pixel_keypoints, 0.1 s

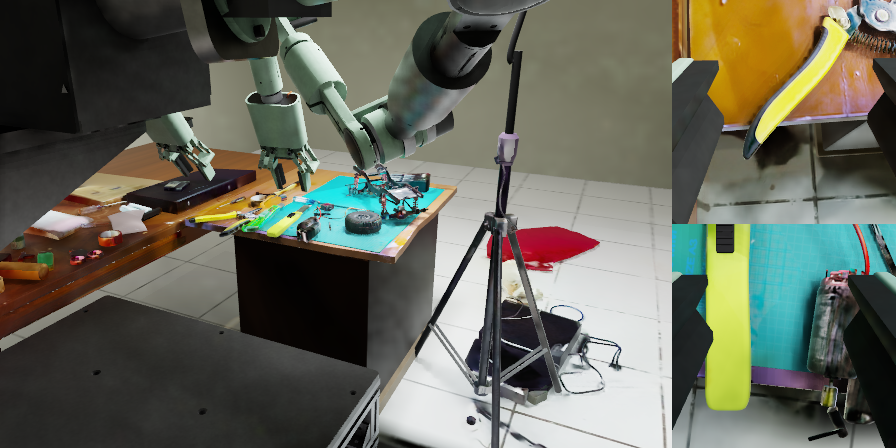R -86 -82 1119, 14 72 68, 94 12 -31, 42. L -285 -108 1152, 28 59 76, 87 17 -46, 46. Camera 422, 0 -94 -35

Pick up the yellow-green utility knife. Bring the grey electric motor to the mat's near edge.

R451353486447427488479431486 L333360500376425499350419501
